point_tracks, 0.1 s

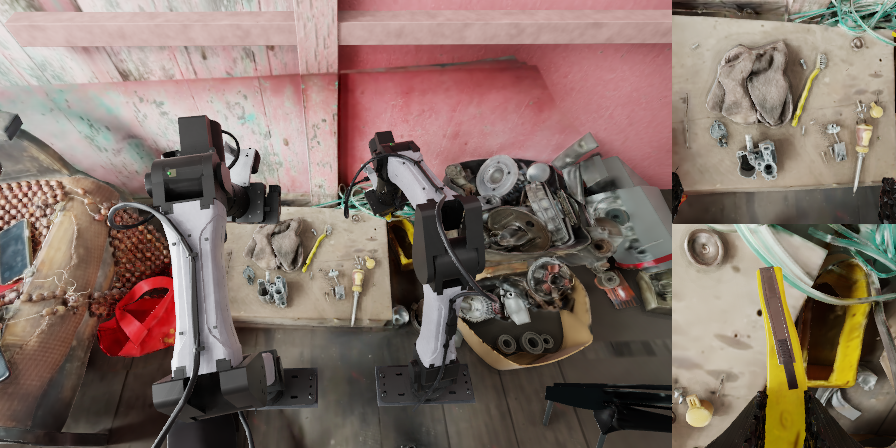R 133 -32 918, 7 41 91, 92 -37 9, 20. L -155 -26 653, 14 10 99, 99 -1 -14, 93. Camera 872, 1 -53 -85
0: (389.2, 189.0, 0.809)
1: (379.4, 214.6, 0.916)
2: (393.0, 209.1, 0.920)
10: (224.7, 199.5, 0.535)
11: (282.8, 209.7, 0.645)
12: (225.6, 210.7, 0.661)

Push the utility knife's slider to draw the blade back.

0: (400.3, 194.2, 0.821)
1: (400.0, 221.4, 0.922)
2: (407.0, 218.6, 0.922)
10: (211.7, 196.1, 0.538)
11: (264.1, 207.7, 0.657)
12: (203.8, 209.0, 0.657)
